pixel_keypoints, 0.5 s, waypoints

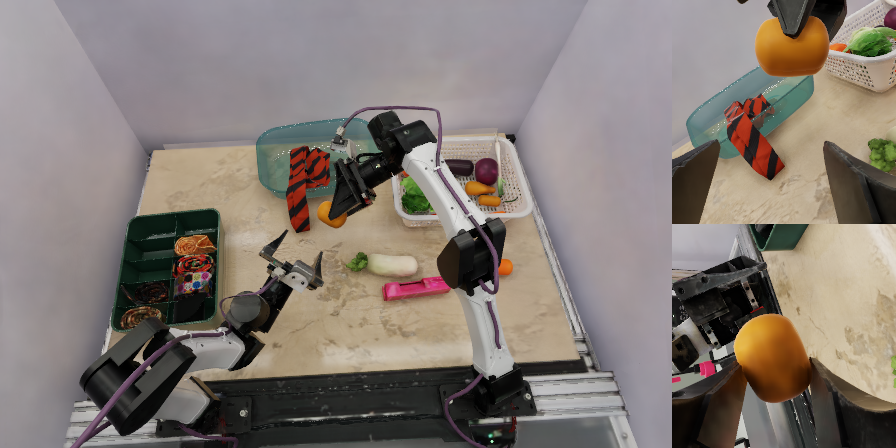R 0 -24 864, -84 47 26, 30 1 95, 50. L -74 46 873, 48 -83 29, 84 53 12, 86. Camera 961, -1 -51 -86

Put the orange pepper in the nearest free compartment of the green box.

R541445510488482508496488492 L442597494493542481452504479
